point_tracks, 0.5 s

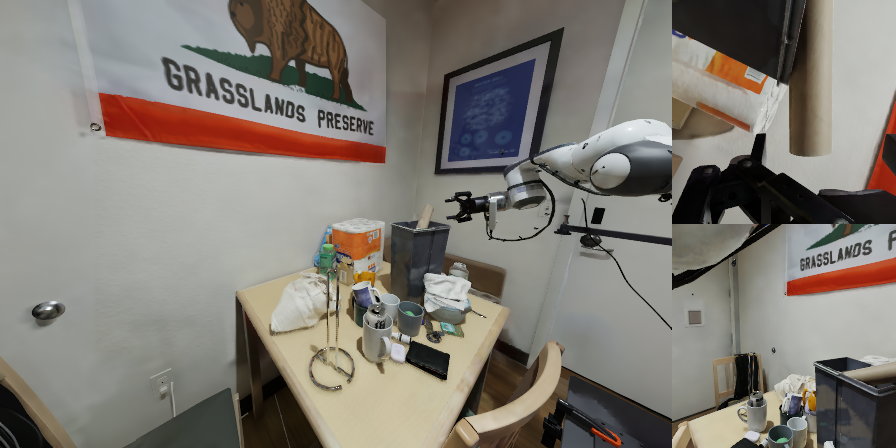R 525 -67 928, -91 15 39, -32 -84 -43, 88. Camera 533, 1 -98 -21
0: (475.0, 205.4, 0.881)
1: (446.1, 219.5, 0.952)
2: (444.4, 200.0, 0.905)

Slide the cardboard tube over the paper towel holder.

0: (474.3, 206.0, 0.888)
1: (445.5, 219.8, 0.958)
2: (444.1, 200.3, 0.911)
